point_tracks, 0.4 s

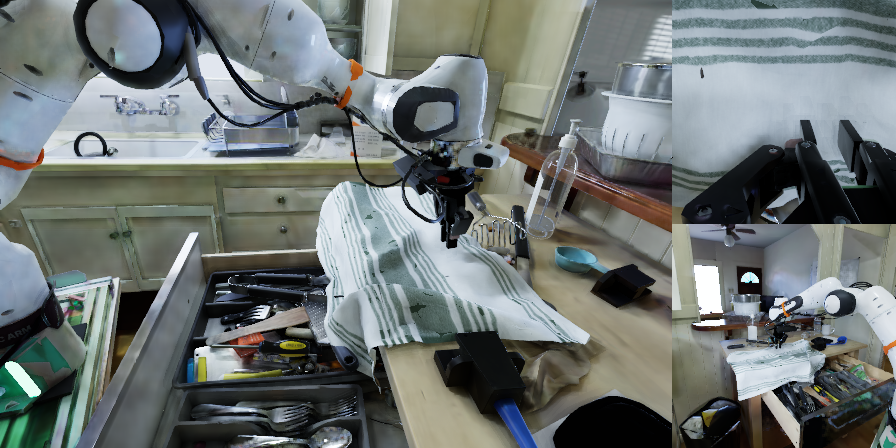R 237 32 692, 9 88 46, -12 -45 89, 25. Camera 370, 4 -89 -45
0: (452.7, 185.6, 0.637)
1: (453.4, 244.5, 0.672)
2: (444.3, 234.0, 0.712)

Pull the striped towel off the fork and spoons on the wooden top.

0: (452.1, 191.9, 0.643)
1: (452.9, 249.8, 0.679)
2: (443.9, 239.2, 0.718)
